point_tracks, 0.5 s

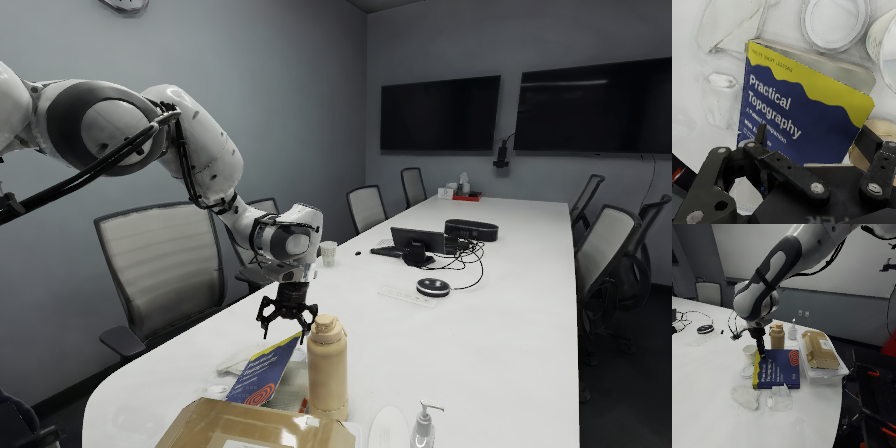R -134 296 824, -20 97 11, 98 19 11, 88. Camera 638, -1 -97 -26
0: (291.8, 295.8, 0.811)
1: (261.7, 337.8, 0.818)
2: (304.1, 344.1, 0.830)

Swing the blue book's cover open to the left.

0: (288.7, 293.5, 0.803)
1: (256.3, 334.5, 0.810)
2: (299.0, 342.3, 0.824)
